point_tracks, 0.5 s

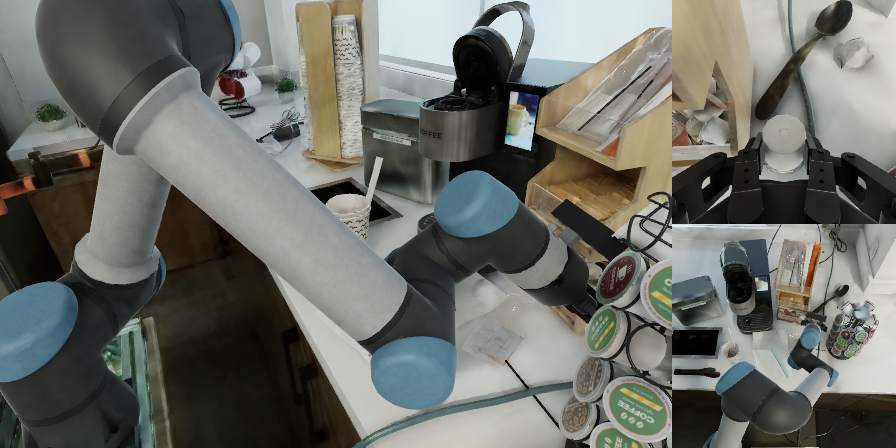R 360 126 569, 76 52 40, 13 47 -87, 32. Camera 488, -8 -87 -48
0: (554.0, 275.4, 0.521)
1: (590.5, 305.1, 0.592)
2: (617.1, 331.0, 0.546)

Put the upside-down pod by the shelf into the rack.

0: (552.1, 271.7, 0.519)
1: (596.8, 310.0, 0.575)
2: (606.9, 319.9, 0.557)
